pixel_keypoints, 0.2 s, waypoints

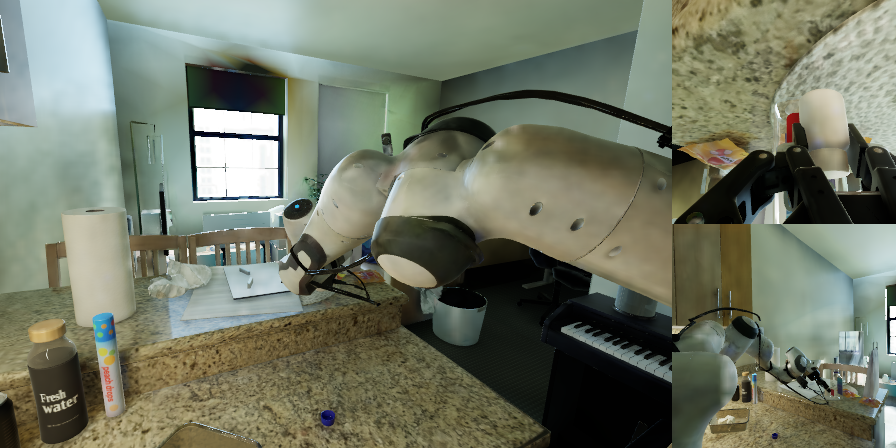R -46 170 1006, 11 61 79, -98 -8 20, 33. Camera 539, 3 -98 -19

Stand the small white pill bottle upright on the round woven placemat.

R476562503485594504479593497
